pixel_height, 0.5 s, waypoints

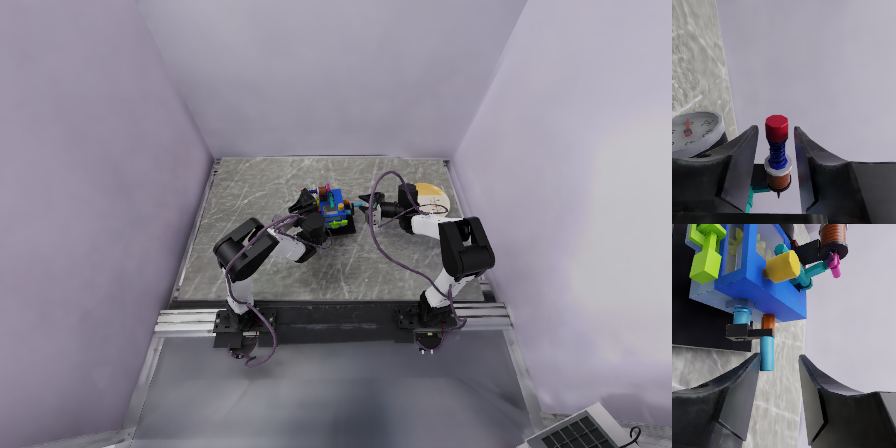R 108 794 588, -92 25 29, -9 -87 49, 40. L -103 751 587, -50 0 87, 3 -100 2, 37. Camera 937, 1 85 53, 100 -2 0

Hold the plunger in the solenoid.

R362205138499500500499 L304196186500500500501
